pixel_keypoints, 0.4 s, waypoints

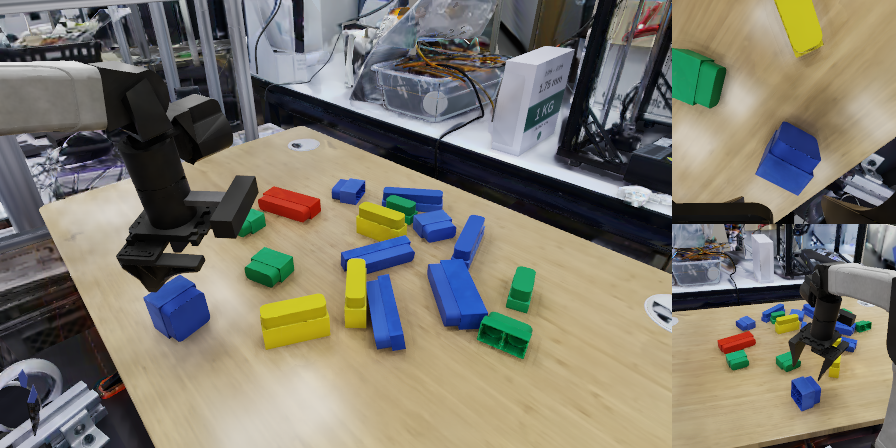R -239 57 585, 6 78 63, -14 63 -76, 74. Camera 468, -4 -84 -54

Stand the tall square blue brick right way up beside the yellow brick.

R297458486356531480300594510
